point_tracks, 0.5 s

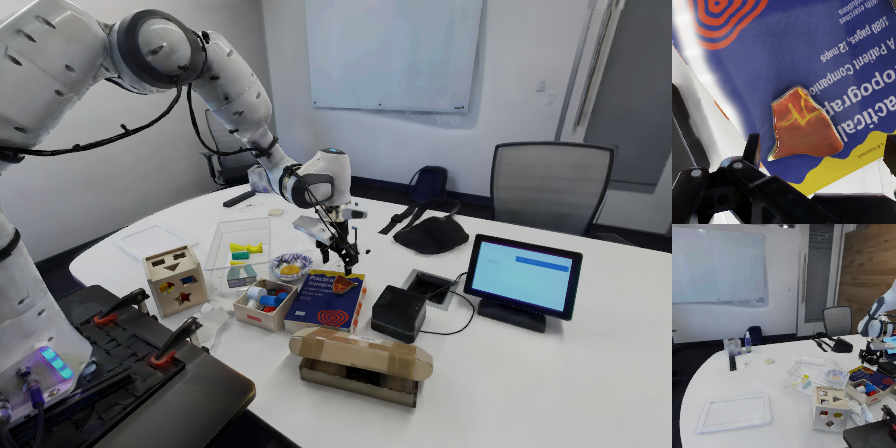R 2 131 949, 3 90 43, -69 -30 66, 88. Camera 660, -4 -89 -45
0: (335.5, 232.1, 0.897)
1: (349.9, 276.2, 0.913)
2: (324.4, 261.9, 0.985)

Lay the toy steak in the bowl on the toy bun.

0: (339.6, 236.6, 0.904)
1: (354.9, 279.3, 0.924)
2: (327.8, 265.7, 0.991)
